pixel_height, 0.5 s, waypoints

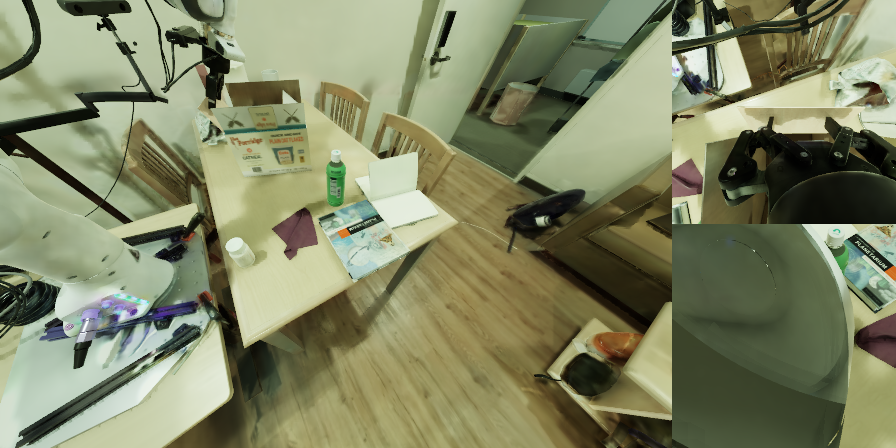R -433 267 755, -45 89 -8, -18 0 98, 88. Camera 517, 1 78 62, 100 -1 0

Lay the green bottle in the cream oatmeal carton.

R211085310500500500500
